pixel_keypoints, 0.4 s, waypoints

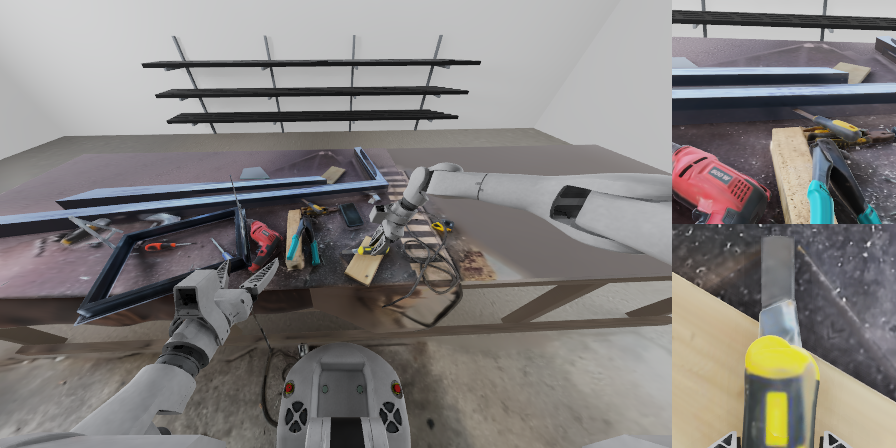R 153 101 771, -34 68 65, -4 -70 71, 37. L -224 105 501, 1 -39 92, 100 -3 -3, 119. Base. Camera 653, 0 -71 -70

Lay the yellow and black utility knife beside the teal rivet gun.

R552508498538543504536530493 L393609501441558501393559500
